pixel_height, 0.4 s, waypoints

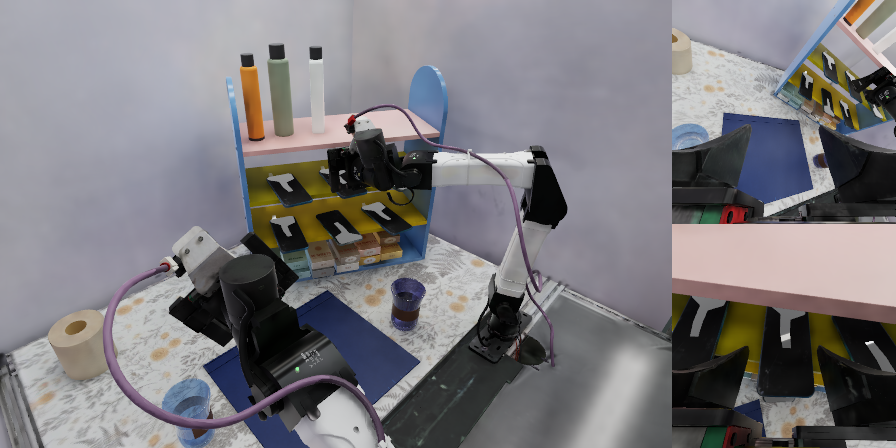R 26 435 903, -41 20 89, 91 -2 42, 86. L -143 405 463, -46 15 88, 72 -52 46, 86. Camera 750, 0 54 84, 100 0 0

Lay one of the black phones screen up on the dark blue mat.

R347176310498502498500 L242284345
